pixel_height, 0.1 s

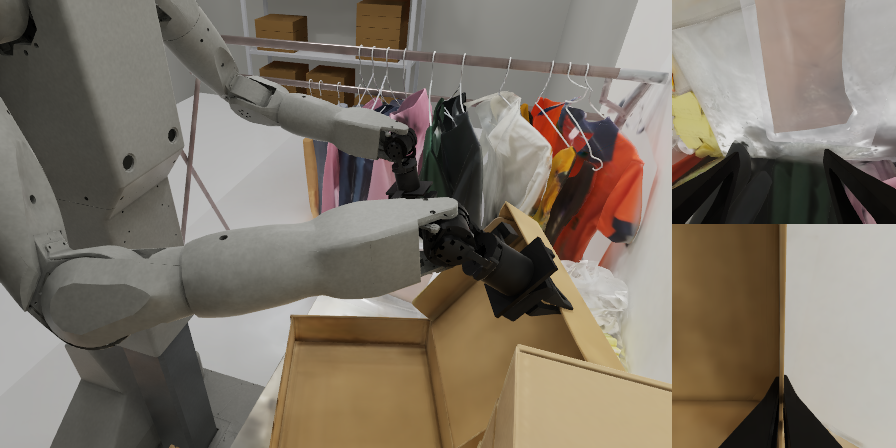R 314 435 438, 84 54 -5, 54 -84 -2, 3. L 207 640 968, 26 96 -6, -82 25 51, 72. Base. Camera 830, 0 56 83, 100 0 0

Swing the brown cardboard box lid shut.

R544300403499500488497 L415217190500500500501
